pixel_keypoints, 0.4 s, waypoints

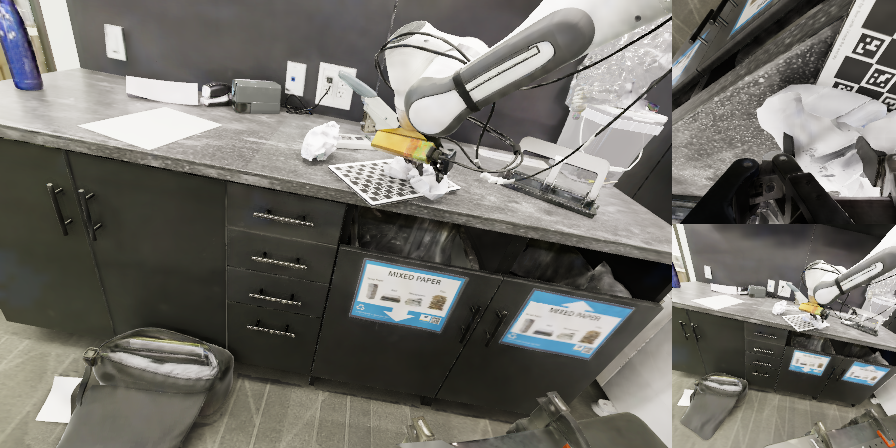R 231 -117 815, 33 61 72, -69 -36 62, 50. Camera 347, 17 -83 -53

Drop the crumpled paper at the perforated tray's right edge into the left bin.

R586370502598431520587425489
